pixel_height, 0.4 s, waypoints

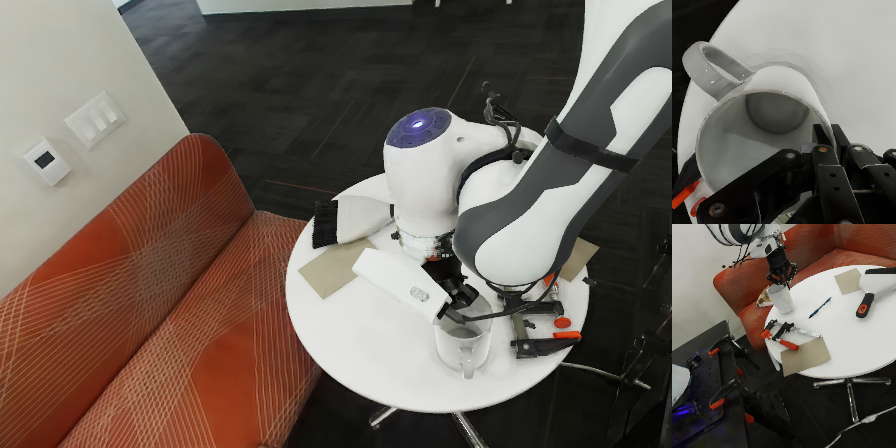R 51 596 344, 5 100 -5, -70 7 71, 7. Camera 699, -15 72 68, 98 20 0

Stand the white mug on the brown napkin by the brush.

R441296132500500500493
